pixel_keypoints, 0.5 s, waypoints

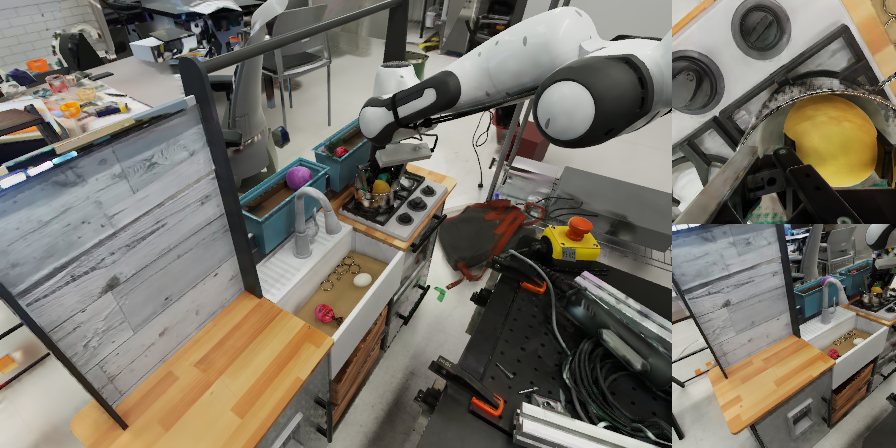R 120 -91 1049, -3 75 66, -93 22 -29, 54. Camera 686, 0 -76 -65

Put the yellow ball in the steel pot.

R547395501556447503528455499
